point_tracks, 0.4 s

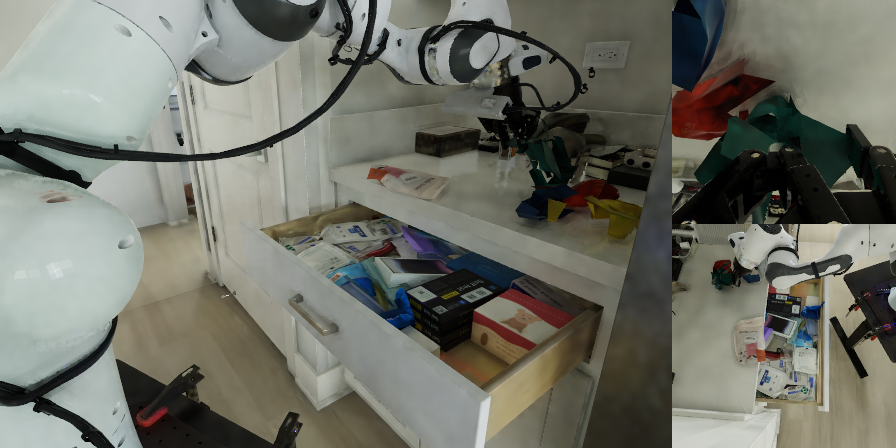R 385 -171 880, 46 67 58, -55 -31 78, 38. Camera 316, -3 -93 -38
0: (502.2, 97.7, 0.810)
1: (526.6, 147.1, 0.857)
2: (502.7, 143.0, 0.902)

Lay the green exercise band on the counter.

0: (490.2, 119.8, 0.804)
1: (503.6, 170.1, 0.864)
2: (495.4, 168.4, 0.879)
